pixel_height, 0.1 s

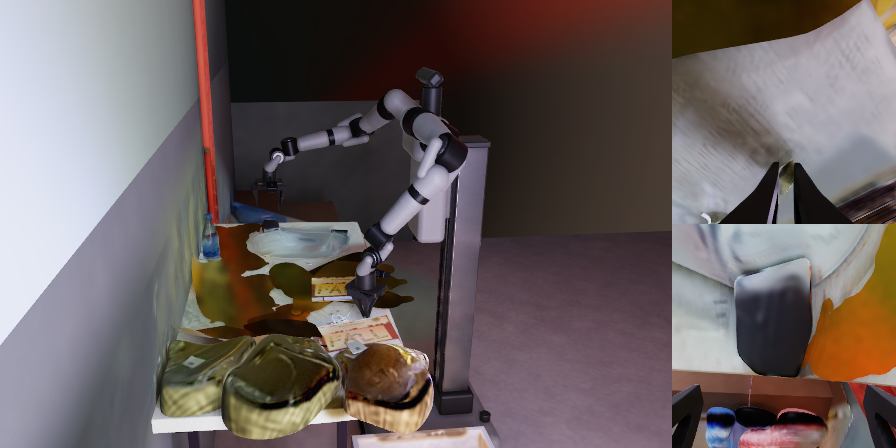R -263 716 2208, -5 100 -1, -98 -5 -21, 89. L 87 822 1505, 3 100 1, 84 -2 -55, 8. Camera 840, 0 34 94, 100 0 0

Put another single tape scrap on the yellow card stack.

R269203124500500500501 L367303063499502501495
